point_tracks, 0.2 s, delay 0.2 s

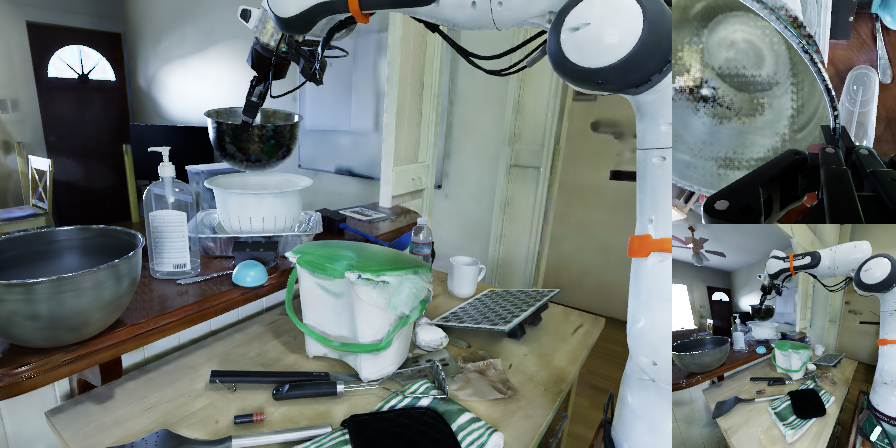R -177 -195 856, -42 75 51, -1 56 -83, 7. Camera 518, 2 -96 -27
0: (266.7, 68.4, 0.795)
1: (247.6, 122.9, 0.868)
2: (245.2, 127.9, 0.845)

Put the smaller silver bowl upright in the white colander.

0: (272.8, 85.9, 0.859)
1: (252.4, 137.5, 0.920)
2: (251.2, 140.6, 0.902)
